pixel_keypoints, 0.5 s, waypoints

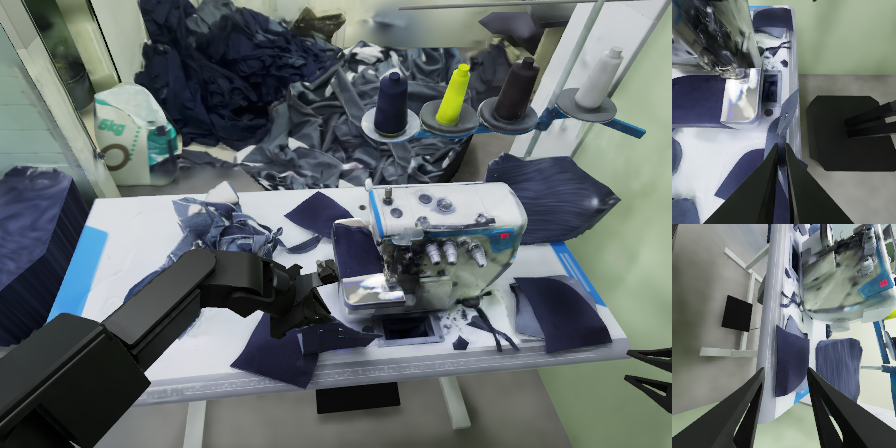R 531 255 691, -70 -11 70, -7 -97 -22, 47. L -20 153 643, 66 44 62, 13 74 -66, 8. Camera 739, 5 -67 -74

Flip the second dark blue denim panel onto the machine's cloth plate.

R875755502793739503798686501 L458603501512648502510632493
